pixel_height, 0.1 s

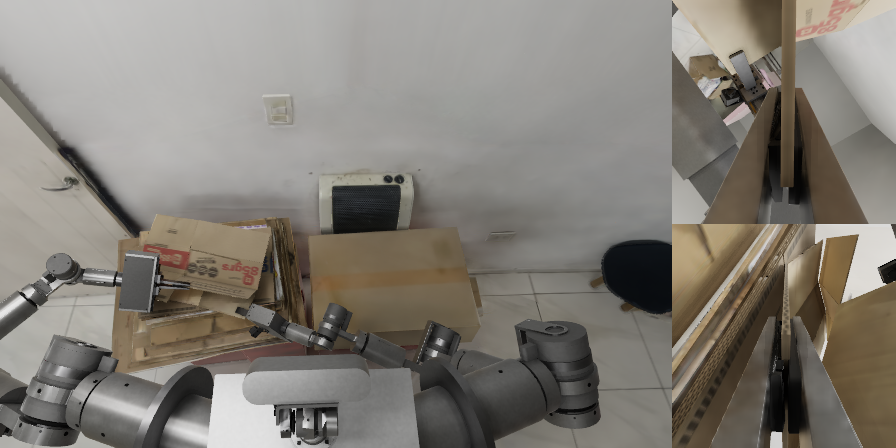R -289 1225 393, -87 30 40, -31 -95 5, 2. L -438 1132 439, 95 30 1, 18 -59 79, 2. Camera 1431, 0 87 50, 100 0 0

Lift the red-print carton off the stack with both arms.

R240310221498499500498 L184284315502499500498
